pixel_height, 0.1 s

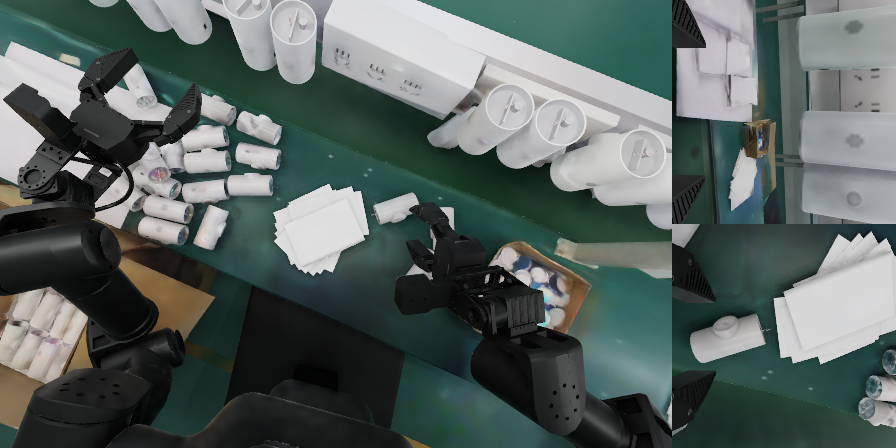R 153 662 45, -26 85 45, 1 -47 88, 65. L -255 501 287, 45 25 86, 88 2 -47, 108. Camera 764, 0 100 8, 100 0 0

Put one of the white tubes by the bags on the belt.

R409225100500498497499
